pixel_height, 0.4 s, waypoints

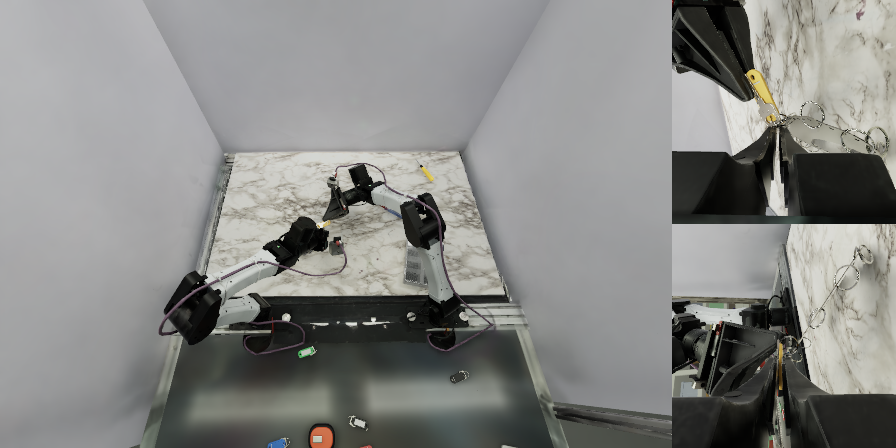R -35 830 504, -92 19 -33, 13 97 20, 3. L -70 834 456, 46 59 66, -1 75 -66, 2. Camera 952, 0 87 50, 100 0 0

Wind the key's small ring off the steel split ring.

R326216125501501500497 L315229120500499499498
